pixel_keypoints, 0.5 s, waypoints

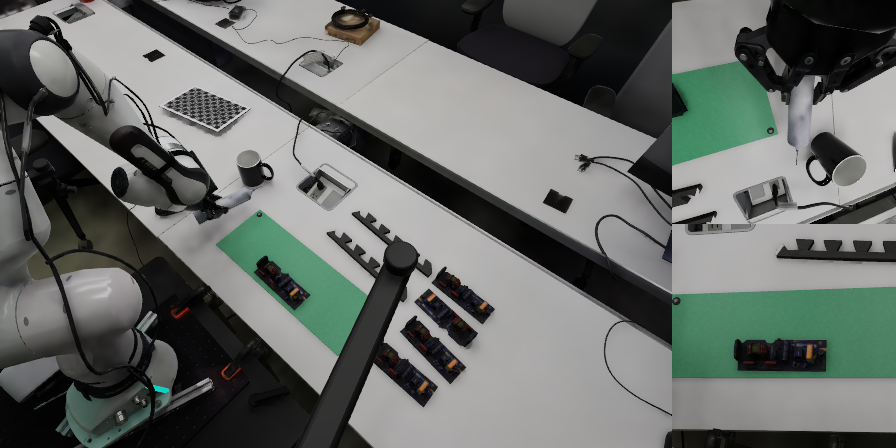R -350 -60 1142, 40 10 91, -56 -76 33, 42. Camera 977, 0 -57 -82

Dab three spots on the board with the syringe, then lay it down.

R352459471384472480381465468
